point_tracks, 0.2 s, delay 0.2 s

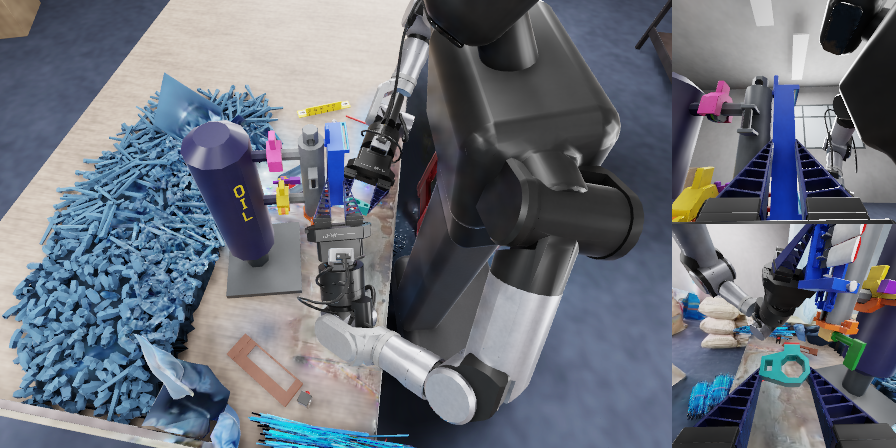R 50 -44 879, -30 80 -51, -94 -33 3, 56. L 0 -76 699, -6 -97 -23, 100 -7 4, 28. Camera 887, 0 -53 -85
0: (370.3, 167.7, 0.941)
1: (372.9, 210.4, 0.878)
2: (342.1, 199.8, 0.881)
10: (339.6, 244.8, 0.727)
11: (349.0, 182.0, 0.700)
12: (323.0, 183.7, 0.698)

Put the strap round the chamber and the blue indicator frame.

0: (370.3, 167.7, 0.941)
1: (364.6, 207.5, 0.879)
2: (350.4, 202.6, 0.880)
10: (339.6, 246.7, 0.735)
11: (341.3, 185.2, 0.708)
12: (330.7, 185.9, 0.708)
